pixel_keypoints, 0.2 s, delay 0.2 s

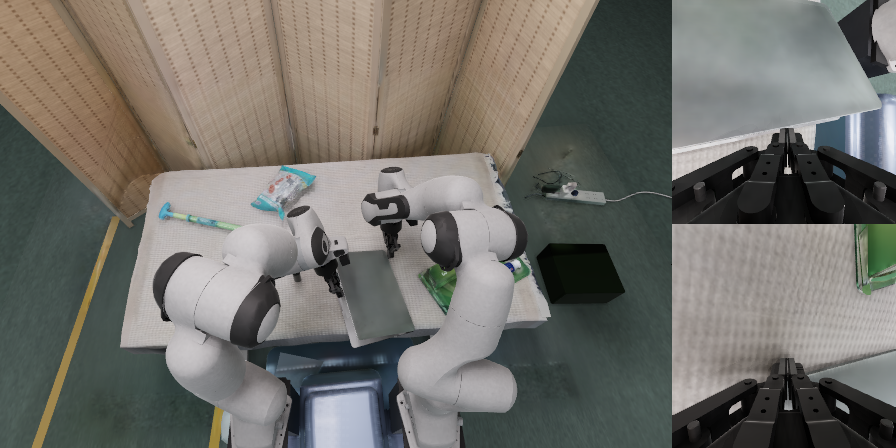R 197 104 1376, 7 84 54, 24 52 -82, 1. L 10 216 1217, 34 77 54, 10 54 -83, 1. Camera 1254, -2 -52 -85

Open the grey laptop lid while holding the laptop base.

R556501498554541495555544502 L498551470515591474515588468
